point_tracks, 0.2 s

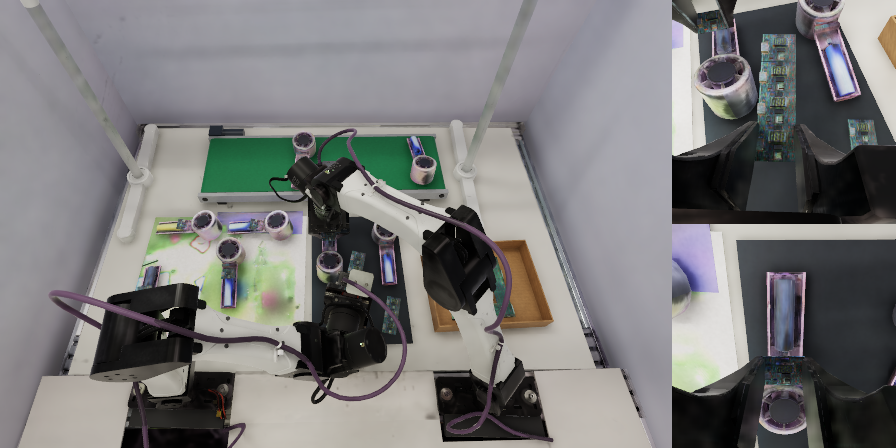R -17 17 893, -1 17 98, 100 -3 2, 27. L 31 141 806, 20 -64 74, 98 20 -9, 28. Camera 851, 2 -52 -86
0: (328.3, 222.0, 0.775)
1: (318.5, 231.6, 0.893)
2: (339.0, 231.0, 0.894)
10: (339.7, 342.1, 0.717)
11: (362.0, 294.4, 0.804)
12: (339.5, 289.4, 0.808)

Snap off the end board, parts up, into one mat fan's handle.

0: (328.4, 226.5, 0.786)
1: (324.7, 235.3, 0.904)
2: (333.2, 235.1, 0.904)
10: (339.7, 342.1, 0.717)
11: (355.5, 293.0, 0.805)
12: (346.0, 290.9, 0.806)
